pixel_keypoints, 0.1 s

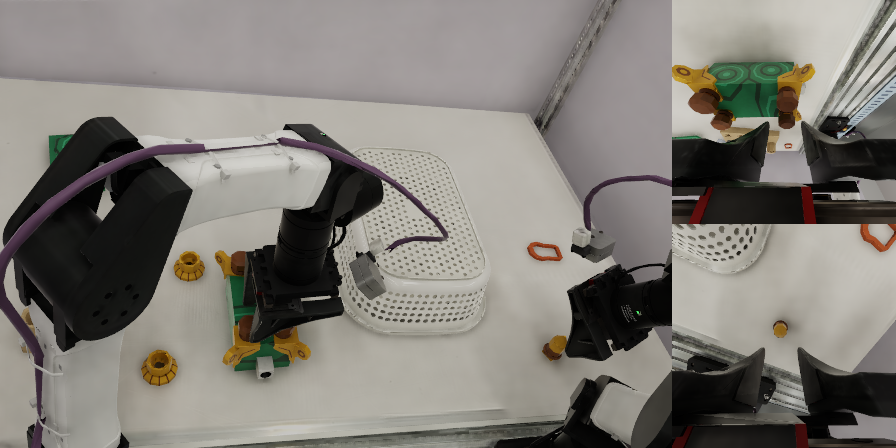R 353 164 863, -42 24 87, 82 -30 48, 53. L -95 115 752, -19 70 69, 25 72 -65, 52. Camera 731, 19 -68 -71

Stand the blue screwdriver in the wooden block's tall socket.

R819660500728687499762655501 L434520469428659470419584476
